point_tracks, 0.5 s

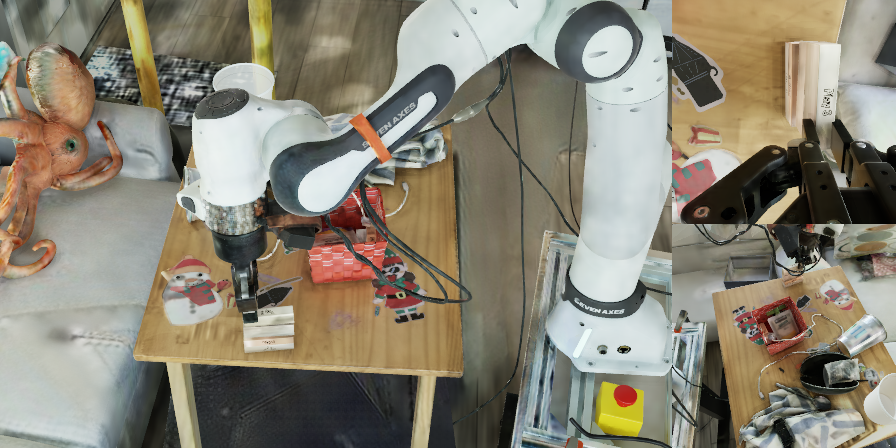R -125 127 1275, 5 81 58, 10 57 -81, 16. Camera 1066, 0 -72 -70
0: (241.1, 245.4, 1.205)
1: (250.0, 302.9, 1.289)
2: (250.6, 319.1, 1.260)

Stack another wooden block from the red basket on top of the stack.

0: (239.8, 246.4, 1.205)
1: (249.5, 306.6, 1.284)
2: (249.8, 317.0, 1.266)
